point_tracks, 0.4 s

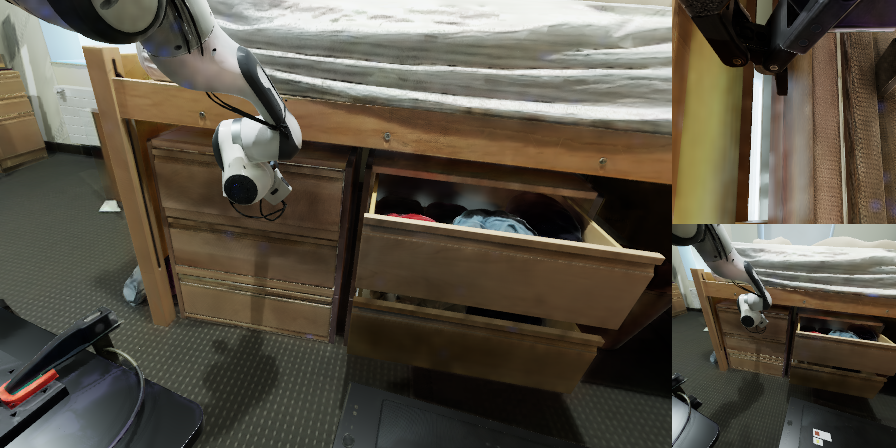R -188 -194 997, 1 -36 93, -8 93 36, 65. Camera -126, 7 -87 -48
0: (265.0, 167.6, 0.885)
1: (273.6, 145.1, 0.981)
2: (273.2, 173.4, 1.012)

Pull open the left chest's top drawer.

0: (259.6, 167.0, 0.853)
1: (269.0, 142.1, 0.945)
2: (269.3, 171.3, 0.980)
